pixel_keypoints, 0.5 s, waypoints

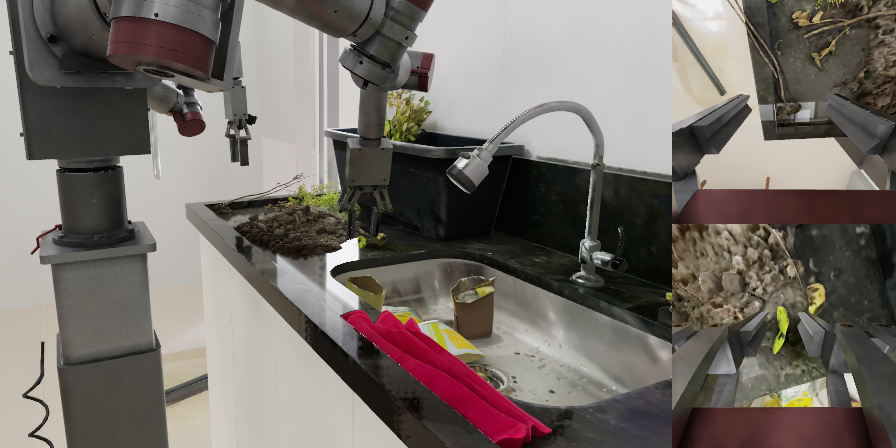R 55 12 1203, -4 83 56, 99 -3 12, 37. L -249 -152 1505, 4 98 22, 39 18 -90, 82. Camera 326, 0 -97 -24

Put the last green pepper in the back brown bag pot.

R530443507514518507538516506 L401343500410416500400410500
